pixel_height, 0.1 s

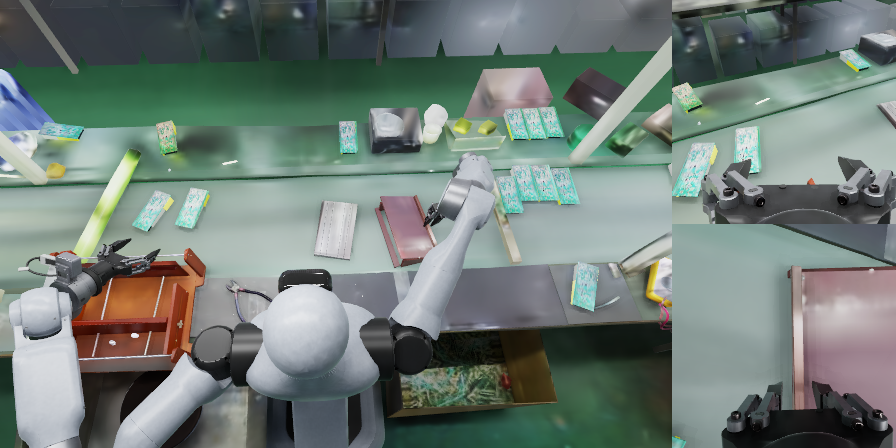R 354 1227 667, -31 94 -15, -91 -34 -22, 32. L -505 921 434, 27 57 77, 94 0 -33, 90. Camera 1247, 1 88 48, 100 -1 0

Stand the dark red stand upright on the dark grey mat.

R429225020500500500496
